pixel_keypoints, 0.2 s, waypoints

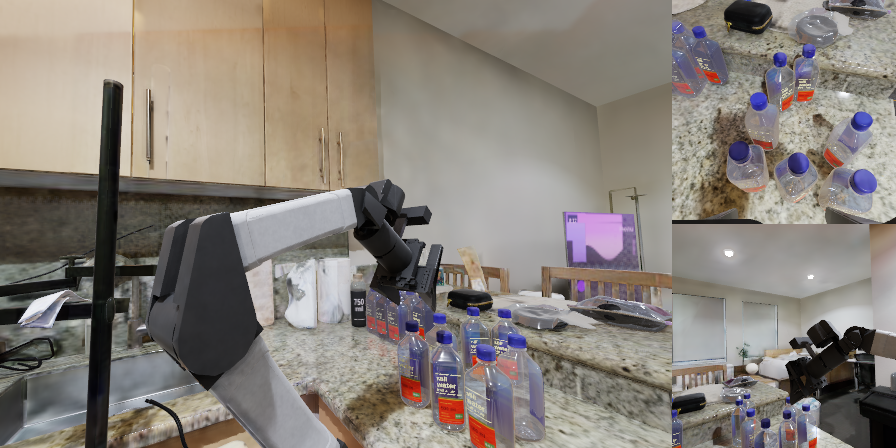R 151 154 522, 61 60 52, 69 -7 -72, 74. Camera 376, -3 -100 6

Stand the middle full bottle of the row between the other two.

R542572488557615482598626485
